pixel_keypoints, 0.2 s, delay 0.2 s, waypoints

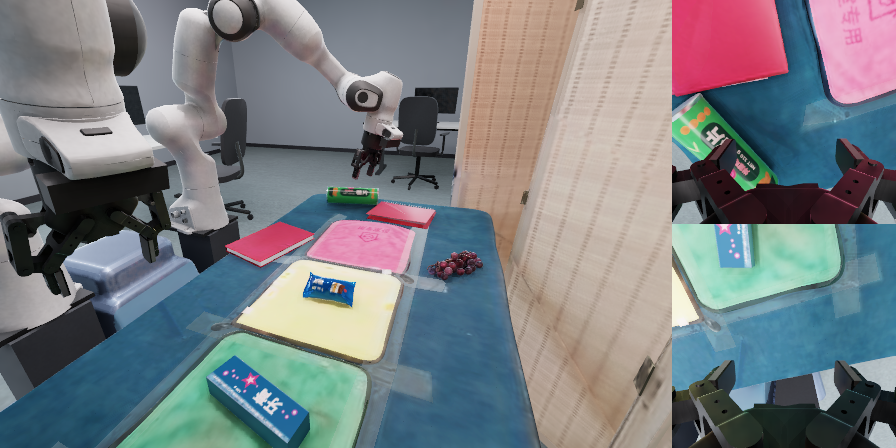R -276 57 375, -17 85 50, -59 32 -74, 85. L 94 -173 1090, -23 85 47, -62 24 -75, 85. Camera 425, 0 -92 -40

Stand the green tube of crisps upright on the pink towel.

R252434500319545499222600499 L547376573532425555535416573
